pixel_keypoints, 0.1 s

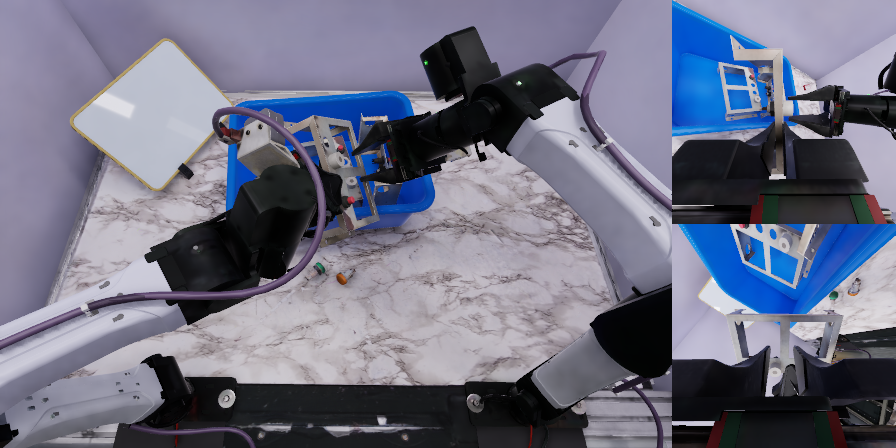R 51 -95 578, -53 15 83, 30 95 3, 39. L -9 -65 539, 27 -68 68, 80 -23 -55, 11. Camera 715, 1 -47 -89

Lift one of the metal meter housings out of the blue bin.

R579378520522392518532441517 L467520500499432506488438494
